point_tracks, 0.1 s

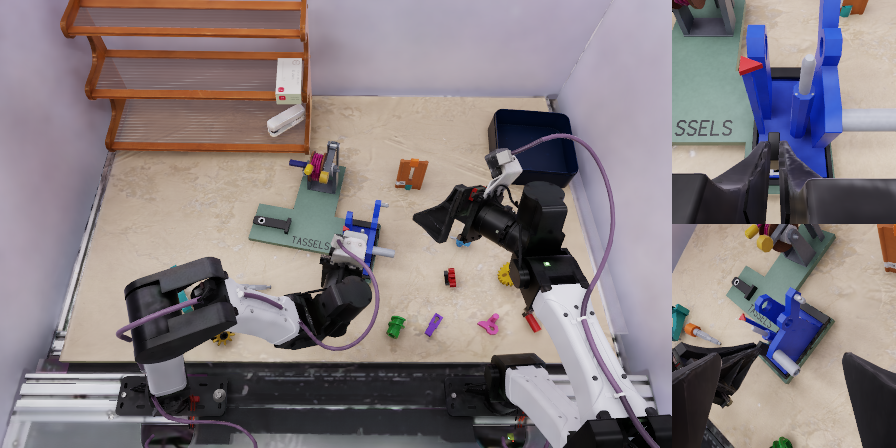R 181 -22 865, -64 -47 61, 74 -15 66, 89. L 24 64 975, 19 -70 69, 98 18 -8, 8. Camera 966, 1 -48 -88
0: (492.9, 244.9, 0.792)
1: (417.8, 215.6, 0.829)
2: (454.5, 207.7, 0.901)
10: (336.6, 304.3, 0.893)
11: (354.5, 257.2, 0.974)
12: (340.8, 254.5, 0.977)

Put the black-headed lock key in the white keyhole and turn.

0: (492.9, 245.0, 0.792)
1: (417.8, 215.8, 0.829)
2: (454.5, 207.8, 0.901)
10: (336.6, 304.7, 0.896)
11: (353.3, 257.1, 0.976)
12: (343.6, 255.2, 0.978)
